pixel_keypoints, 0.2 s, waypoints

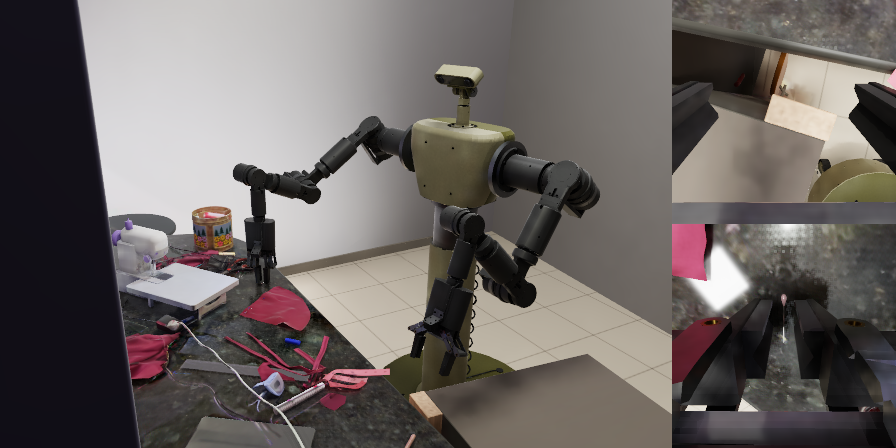R -239 176 1937, 1 94 34, -97 -8 24, 15. L 213 329 1365, -27 96 12, -61 -26 75, 78. Base. Camera 849, 0 -94 -34

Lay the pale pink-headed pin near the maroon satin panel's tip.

R425531500430583500423582499 L607640500577699500608727500 B500500500
